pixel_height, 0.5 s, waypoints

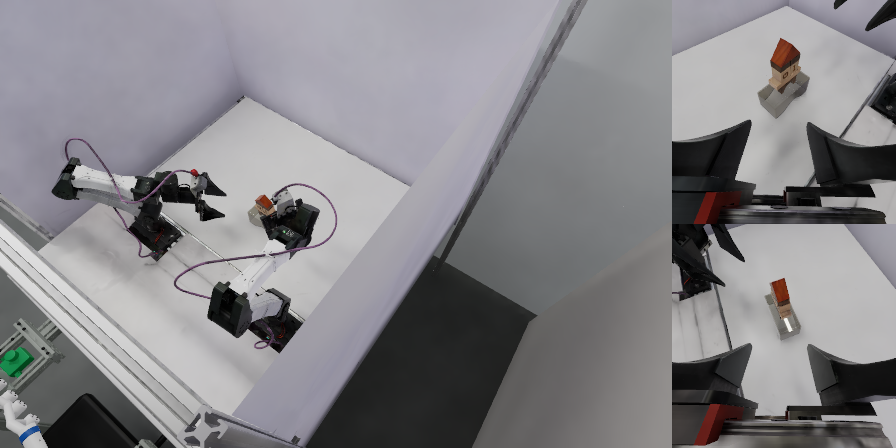R -183 1088 676, -48 44 76, 85 2 53, 90. L -412 1144 788, 96 26 10, 11 -1 -99, 90. Camera 1301, 0 85 52, 100 0 0

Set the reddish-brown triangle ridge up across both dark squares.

done
